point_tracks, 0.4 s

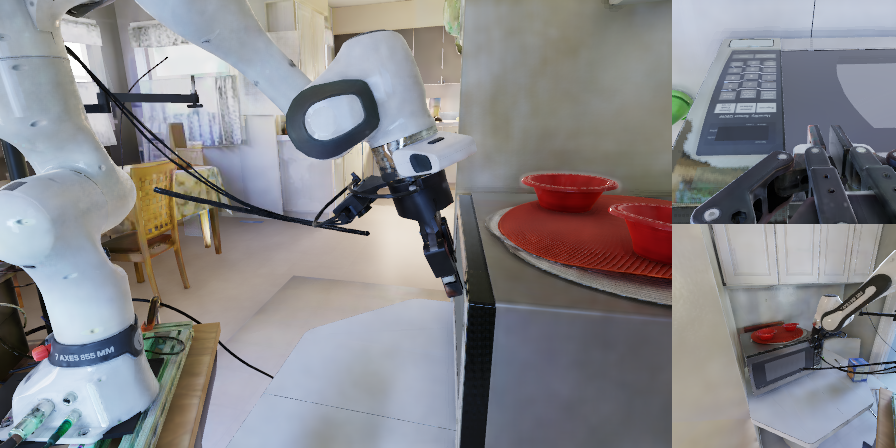R 164 86 565, 36 91 19, 25 -29 92, 13. Camera 514, -3 -96 -29
0: (427.2, 205.9, 0.542)
1: (454.3, 291.0, 0.550)
2: (454.0, 280.7, 0.581)

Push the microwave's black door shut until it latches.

0: (371.5, 178.3, 0.552)
1: (396.7, 271.0, 0.531)
2: (403.8, 246.7, 0.618)
